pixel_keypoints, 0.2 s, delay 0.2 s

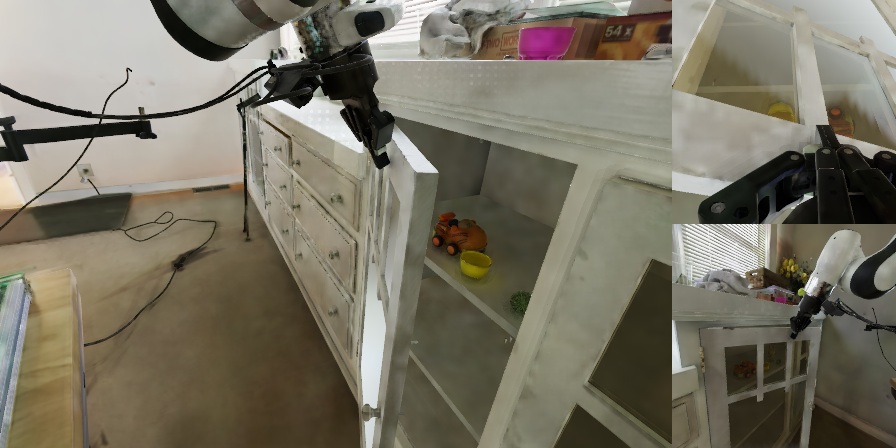R 70 -101 510, 39 74 55, -37 -43 83, 0. Camera -4, 1 -90 -44

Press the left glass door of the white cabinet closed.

R567303522594413521586407520
